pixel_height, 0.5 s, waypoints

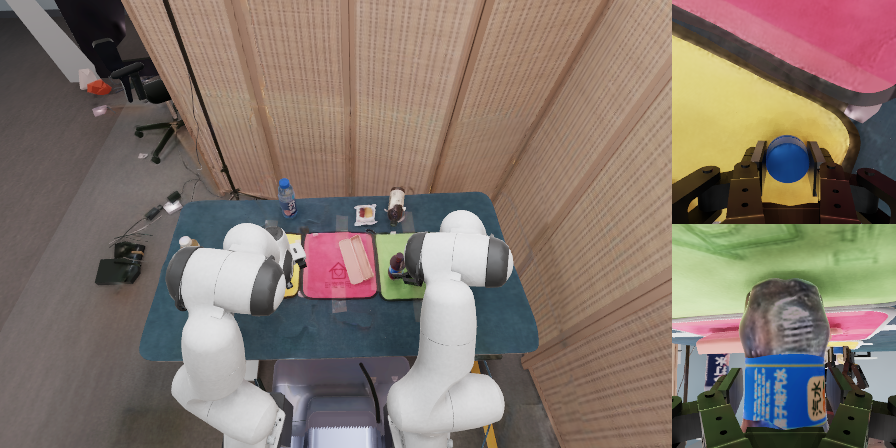R 205 1142 599, -91 35 23, -25 0 -97, 57. L -212 1183 562, 0 100 -1, 43 0 -90, 27. Camera 1214, -2 82 57, 100 2 0

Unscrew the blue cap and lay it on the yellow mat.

R398267072500500500460 L287281030500500500473
